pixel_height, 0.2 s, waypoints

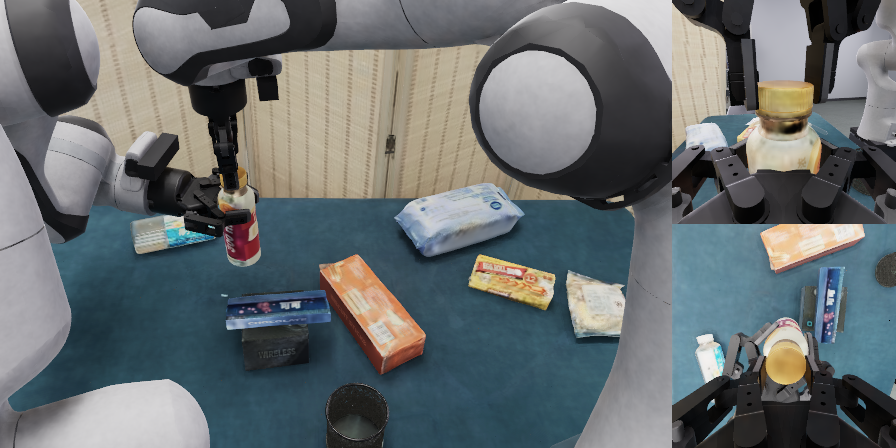R -146 471 665, 3 100 -1, 18 -1 -98, 37. L -118 535 660, 98 7 -17, -17 -1 -99, 42. Camera 774, 2 65 76, 100 -3 0

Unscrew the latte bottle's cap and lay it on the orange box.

R231169305500495500463 L251207239500500499460
